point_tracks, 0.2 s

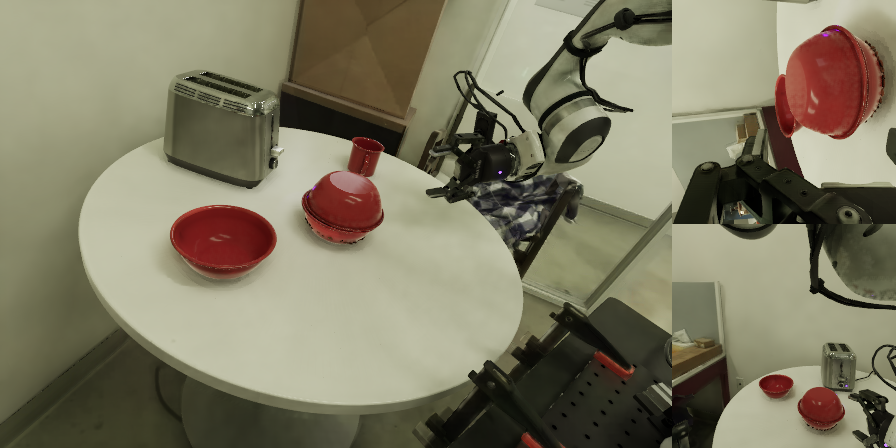R 184 -98 731, -98 18 -11, 8 79 61, 87. Camera 433, 23 -80 -55
0: (483.7, 165.0, 0.744)
1: (430.0, 150.6, 0.698)
2: (425.9, 197.1, 0.764)

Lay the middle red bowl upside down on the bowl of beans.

done
